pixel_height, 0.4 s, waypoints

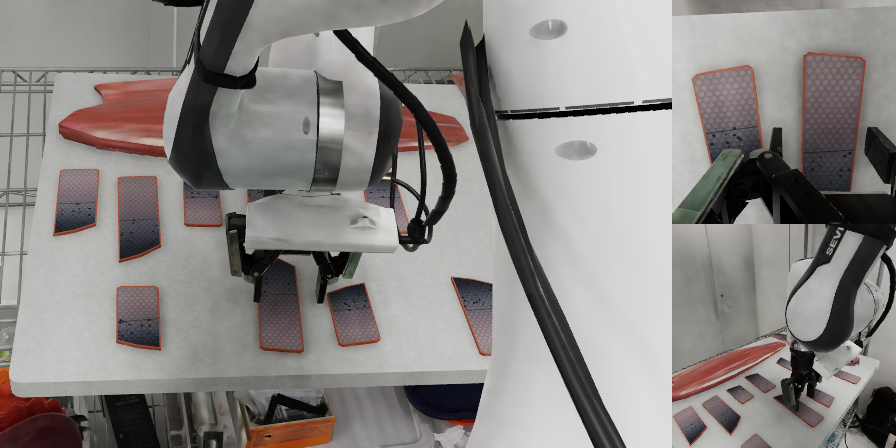R 37 688 694, -1 100 0, -99 -1 -10, 63. Camera 744, 8 64 76, 99 -13 0

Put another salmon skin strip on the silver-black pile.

R281306037500501498499
